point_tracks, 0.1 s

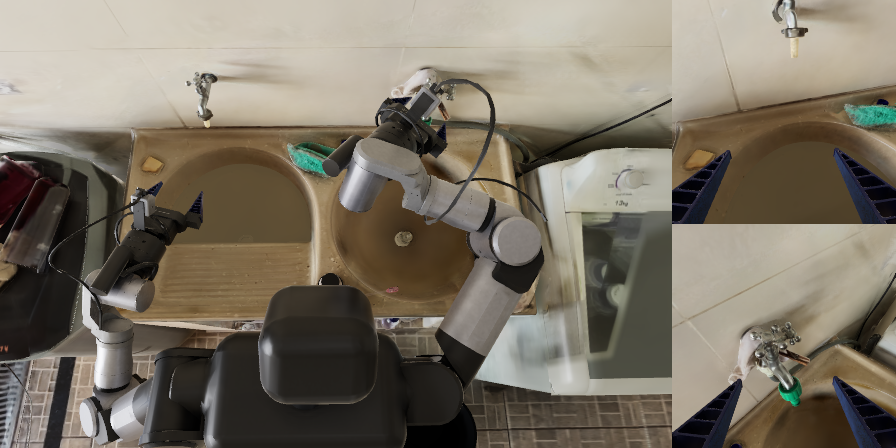R 193 -239 892, 52 -59 61, 78 63 -5, 90. L -377 -83 1007, 24 -80 55, 97 23 -8, 103. Camera 1128, 1 -30 -95
0: (402.5, 138.8, 0.819)
1: (406.0, 96.9, 0.895)
2: (446.4, 128.3, 0.889)
10: (156.7, 229.9, 0.941)
11: (204.3, 195.5, 1.002)
12: (156.4, 184.0, 1.012)

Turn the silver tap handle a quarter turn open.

0: (393.1, 124.4, 0.816)
1: (406.4, 87.4, 0.893)
2: (439.9, 121.7, 0.884)
